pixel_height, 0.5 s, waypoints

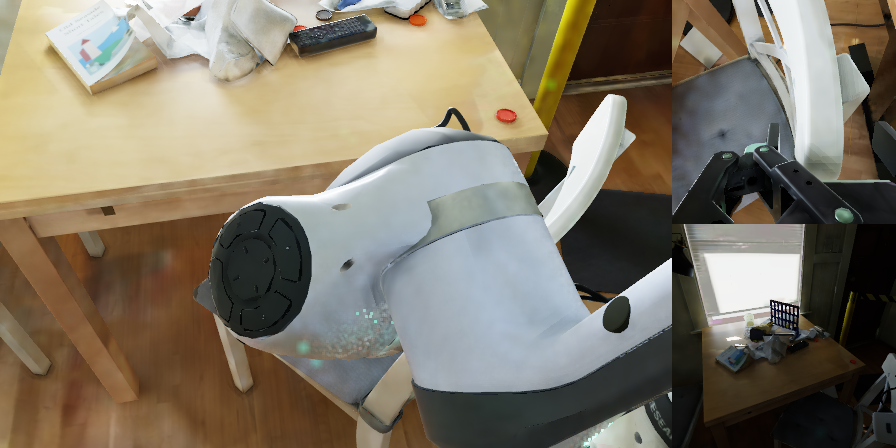R 101 526 309, 41 82 40, 40 24 -89, 71. Camera 651, 0 77 63, 100 0 0

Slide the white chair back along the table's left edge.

R434315126500500500496
